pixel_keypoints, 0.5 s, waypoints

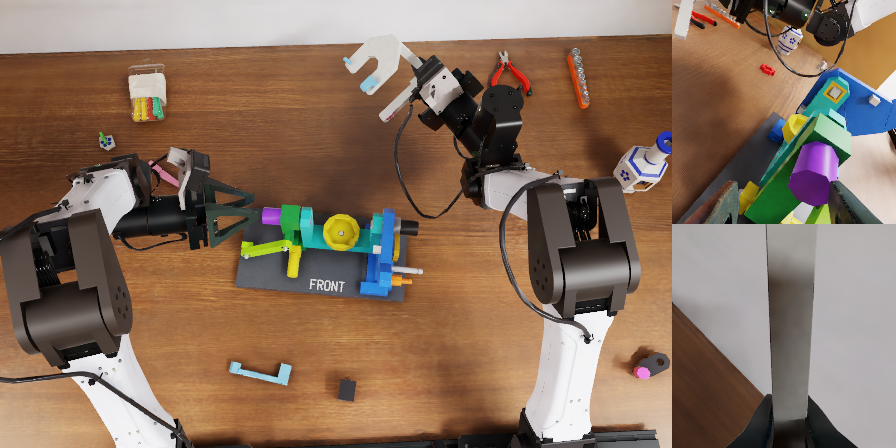R 138 -255 912, -51 -77 38, 70 -63 -33, 12. L -132 -25 845, 97 -10 20, 22 61 -76, 44. Camera 906, 1 -36 -93

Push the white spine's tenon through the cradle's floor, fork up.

R600352528529319491535303504 L331487500415494500411457500
